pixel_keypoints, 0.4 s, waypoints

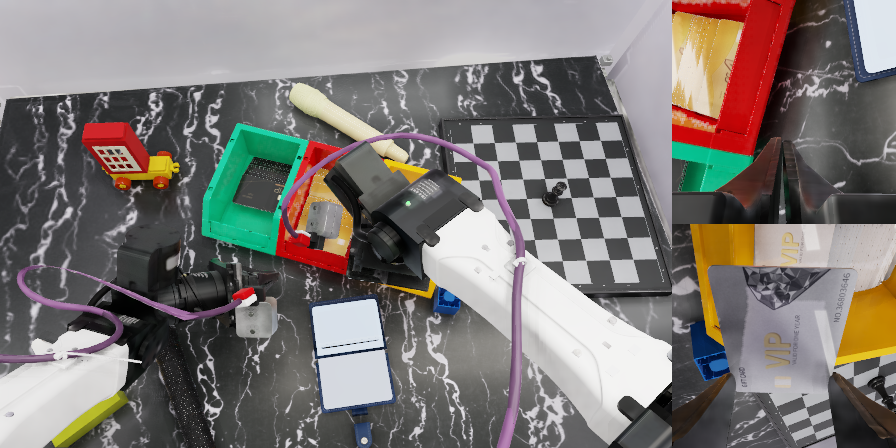R 108 37 683, 5 12 99, 18 -98 11, 53. L -91 76 719, 85 -9 52, 3 99 12, 0. Camera 753, -1 -41 -91

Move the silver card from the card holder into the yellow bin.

R594506510579552511589485506 L351606497435590501435571498
